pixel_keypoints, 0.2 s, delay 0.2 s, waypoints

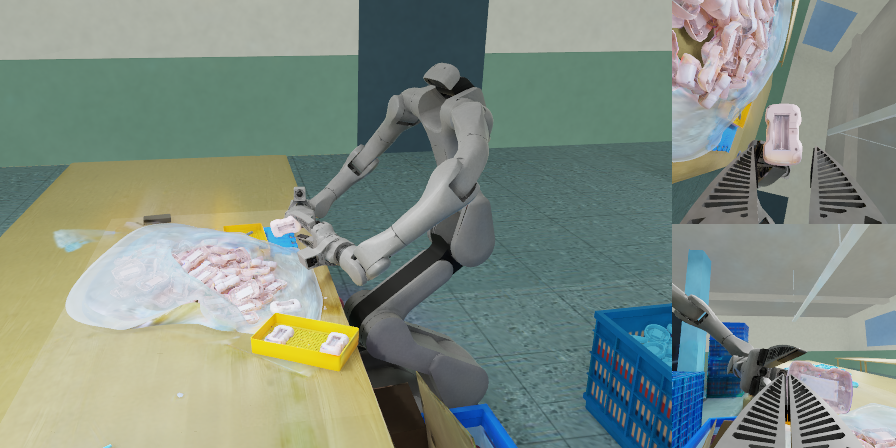R -109 -5 1856, 6 13 -99, -100 2 -6, 2. L -114 5 1822, -56 -32 76, -20 -84 -51, 73. Camera 839, 0 -94 -34

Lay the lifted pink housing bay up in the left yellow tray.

R464490500466498499462498500 L482521507456480506464521508
